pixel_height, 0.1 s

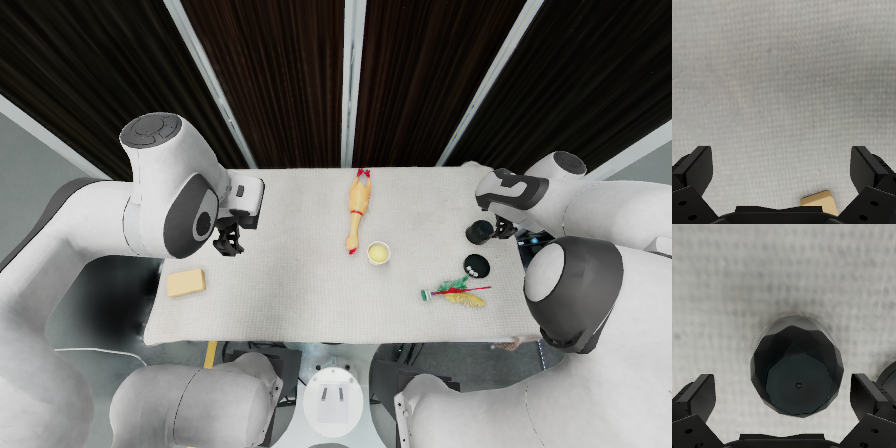R 495 812 360, -1 100 1, 7 1 -100, 85. L -212 581 237, 2 100 1, -8 1 -100, 85. Camera 896, 0 92 40, 100 0 0

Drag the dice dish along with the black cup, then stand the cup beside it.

R502223161498501499501
